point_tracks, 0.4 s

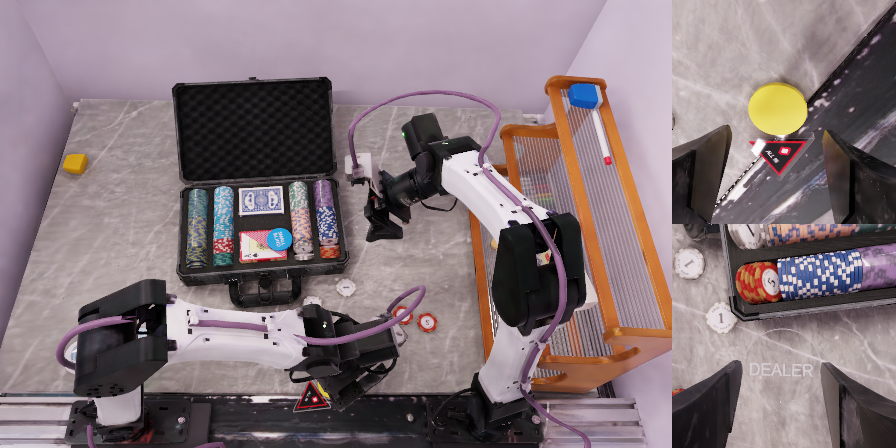R 63 -4 975, -74 36 57, 0 -84 54, 56. L -1 268 898, 22 34 92, 56 72 -40, 68. Camera 953, 5 -52 -86
0: (422.1, 197.0, 0.908)
1: (370.1, 239.2, 0.955)
2: (368.7, 205.5, 0.996)
10: (318.2, 371.8, 0.789)
11: (349.7, 398.6, 0.881)
12: (321.3, 356.4, 0.916)

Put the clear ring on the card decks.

0: (386.1, 181.2, 0.911)
1: (334.9, 218.0, 0.965)
2: (336.2, 190.7, 0.997)
10: (318.3, 371.8, 0.789)
11: (349.9, 398.9, 0.881)
12: (321.2, 356.0, 0.916)
